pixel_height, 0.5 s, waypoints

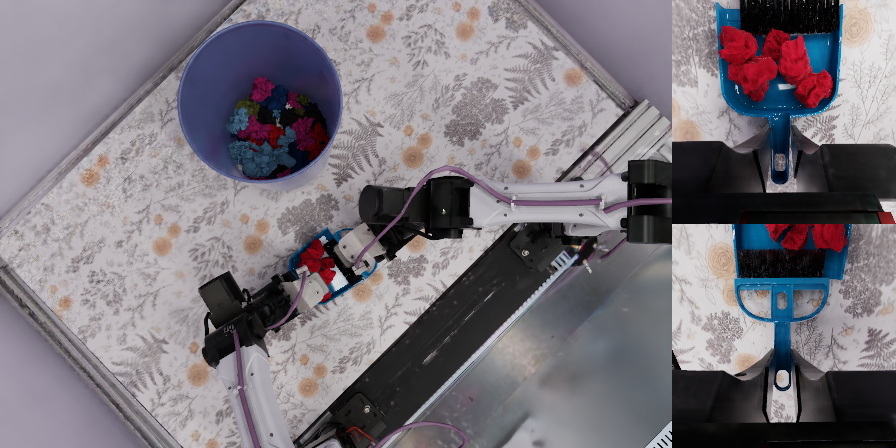R 85 907 22, -40 86 -31, -59 1 80, 18. L -89 939 -91, 51 79 36, 57 0 -82, 21. Camera 970, 0 100 4, 100 0 0

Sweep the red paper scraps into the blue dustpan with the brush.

R398221099502502500482 L291292031500500500479
